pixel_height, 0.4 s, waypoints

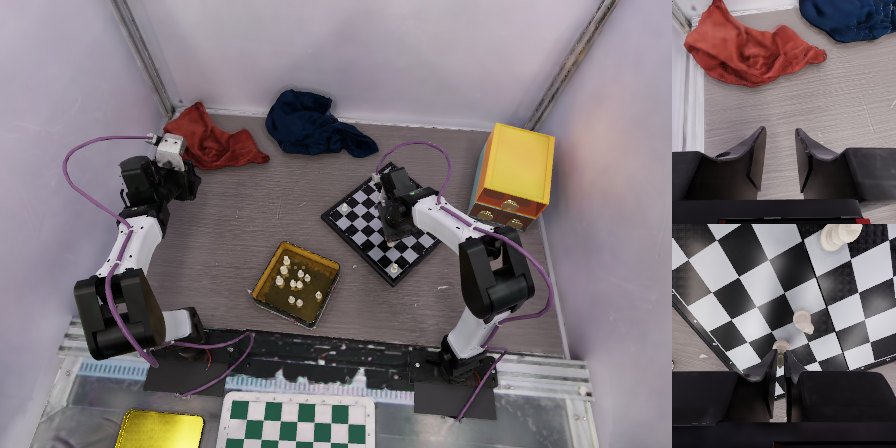R 158 942 496, -10 93 34, 96 0 28, 9. L -348 825 598, 21 41 89, 97 1 -23, 32. Camera 991, 1 87 49, 100 -1 0

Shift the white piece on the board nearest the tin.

R377241078503473501491 L191177166500500500499
